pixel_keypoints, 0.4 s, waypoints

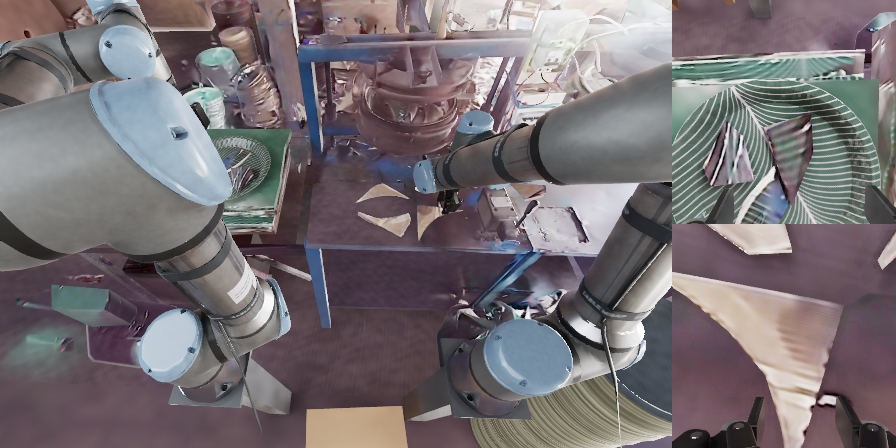R 344 -60 967, 3 59 81, -5 -81 59, 52. L -385 -214 780, 4 59 81, -100 -3 6, 87. Camera 760, -3 -58 -81

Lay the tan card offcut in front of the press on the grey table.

R616440513608489515603468509 L330314500332377500374378500
